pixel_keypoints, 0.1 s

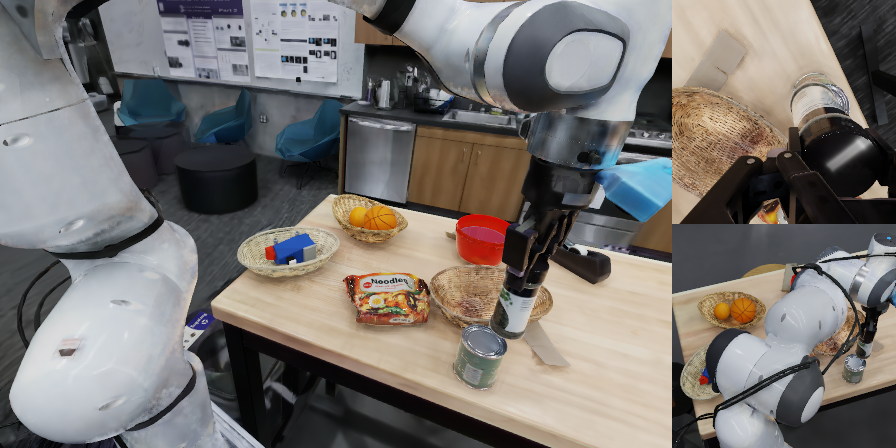R 258 70 476, -3 88 48, -80 26 -54, 50. Camera 497, 2 -87 -49

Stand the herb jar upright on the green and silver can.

R705454503684568482673579528
